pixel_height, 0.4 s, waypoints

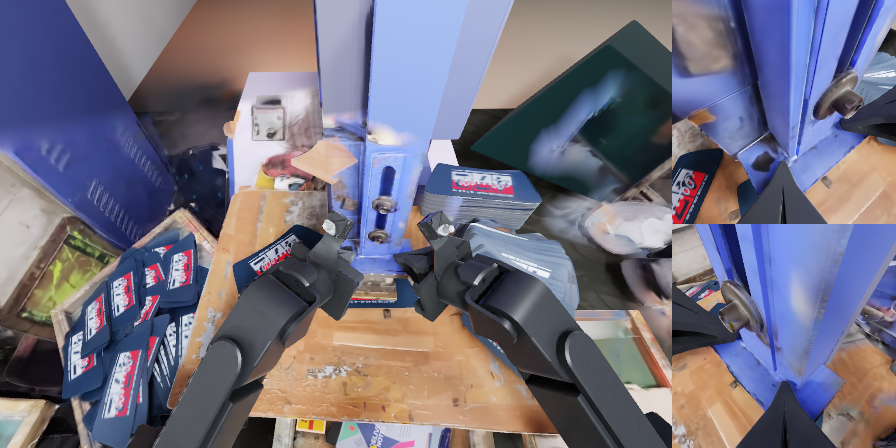R 91 419 231, -57 51 64, 74 -2 68, 0. L 15 419 235, 53 51 68, 78 2 -62, 0. Camera 595, -1 81 58, 100 2 0

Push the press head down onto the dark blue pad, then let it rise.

R400269148494502497500 L349270145493499502500
